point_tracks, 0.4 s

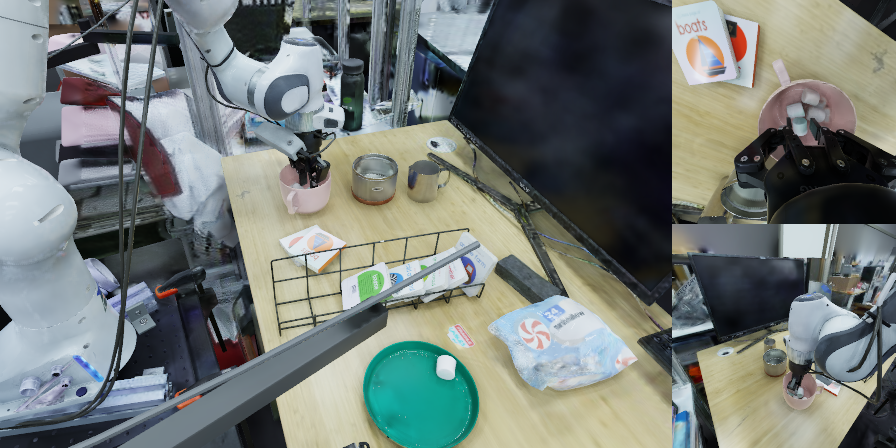R -68 -98 1038, 0 75 66, -68 -48 55, 37. Camera 667, 0 -75 -66
0: (306.5, 142.2, 0.959)
1: (316.2, 189.7, 1.023)
2: (301.3, 179.8, 1.054)

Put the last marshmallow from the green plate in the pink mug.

0: (306.8, 141.6, 0.960)
1: (316.5, 189.1, 1.024)
2: (301.7, 179.3, 1.055)
